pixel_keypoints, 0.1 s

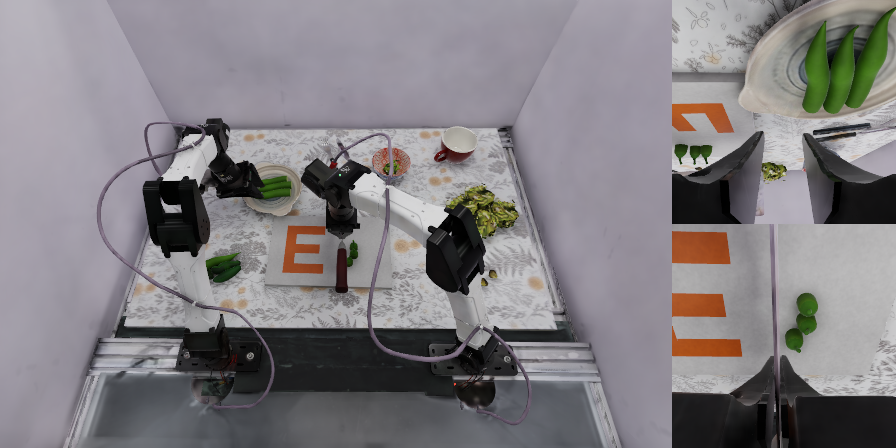R 16 22 951, 3 24 97, 100 0 -3, 2. L -221 -94 1053, 26 45 85, -7 -87 48, 32. Camera 934, -2 -53 -85

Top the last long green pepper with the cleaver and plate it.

R505495500503513500509513500 L400421484424447484417474481
